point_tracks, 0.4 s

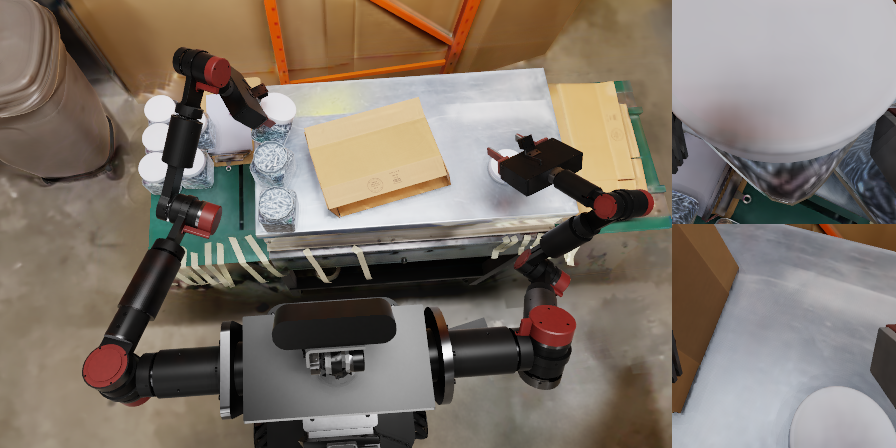R 400 -184 1073, -36 -52 78, 89 -43 13, 70. L -181 -280 1135, 35 9 93, 49 83 -27, 68. Camera 1303, 0 -30 -96
0: (542.2, 167.3, 0.980)
1: (489.7, 153.8, 1.068)
2: (522.0, 138.2, 1.079)
10: (236.4, 94.4, 1.023)
11: (271.2, 125.3, 1.123)
12: (255.2, 98.3, 1.147)

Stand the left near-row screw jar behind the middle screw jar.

0: (487.6, 163.1, 0.981)
1: (438.1, 151.5, 1.066)
2: (469.8, 134.0, 1.079)
10: (231.2, 100.9, 1.031)
11: (267.3, 125.8, 1.131)
12: (254.9, 104.2, 1.150)
